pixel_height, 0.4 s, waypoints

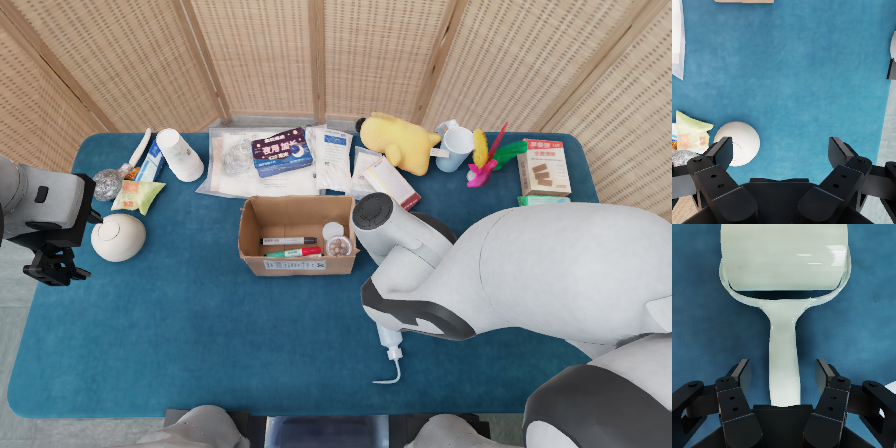R 178 818 203, 35 93 -7, -20 0 -98, 58. L -391 563 182, -1 100 -1, 2 -1 -100, 85. Camera 855, 1 93 37, 100 -2 0

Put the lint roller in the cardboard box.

R409275022499501500460 L089247291500500500501
